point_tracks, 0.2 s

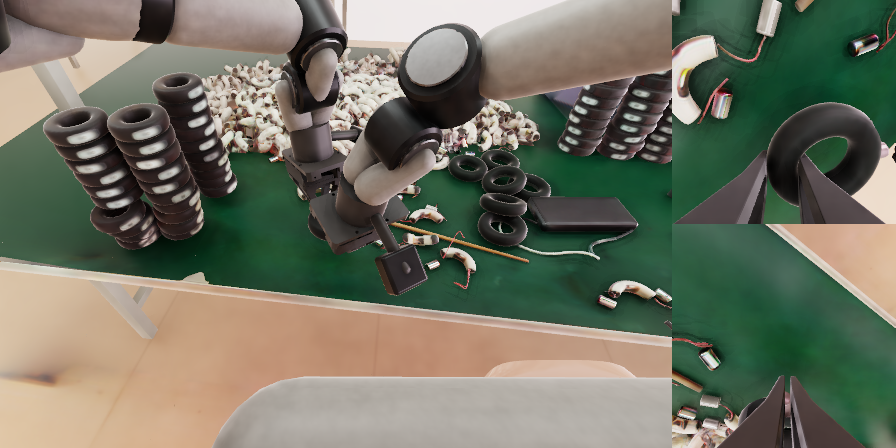R 19 28 461, -10 54 84, -88 35 -32, 3. L -20 -25 520, 12 82 56, 46 46 -76, 18. Base. Camera 407, 0 -69 -72
0: (364.3, 191.0, 0.361)
1: (356.8, 241.4, 0.465)
2: (342.3, 247.5, 0.457)
10: (310.1, 133.8, 0.453)
11: (328.4, 213.3, 0.506)
12: (317.9, 203.1, 0.535)
base: (0.000, 0.000, 0.000)

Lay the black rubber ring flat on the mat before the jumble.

0: (365.3, 191.3, 0.361)
1: (357.8, 241.5, 0.465)
2: (343.0, 247.8, 0.458)
10: (310.1, 133.8, 0.453)
11: (327.4, 212.4, 0.508)
12: (318.7, 203.9, 0.532)
